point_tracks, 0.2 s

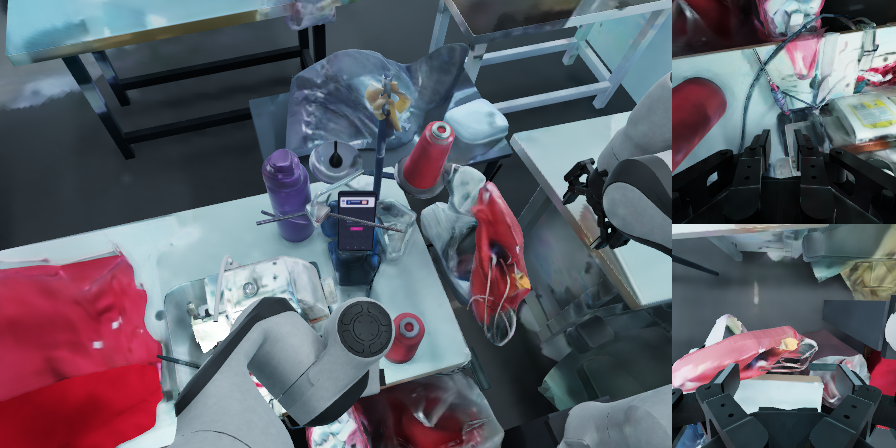R 430 -3 836, 2 49 87, 30 83 -47, 85. L 10 219 890, -8 29 96, -99 9 -11, 22. Camera 1048, 0 -49 -87
0: (616.0, 183.8, 0.731)
1: (566.6, 198.0, 0.860)
2: (599.5, 247.9, 0.811)
10: (348.1, 338.3, 0.776)
11: (330.4, 343.4, 0.888)
12: (352.7, 340.8, 0.892)

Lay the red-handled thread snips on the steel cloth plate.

10: (345.4, 336.0, 0.786)
11: (328.8, 347.2, 0.896)
12: (355.4, 340.3, 0.902)
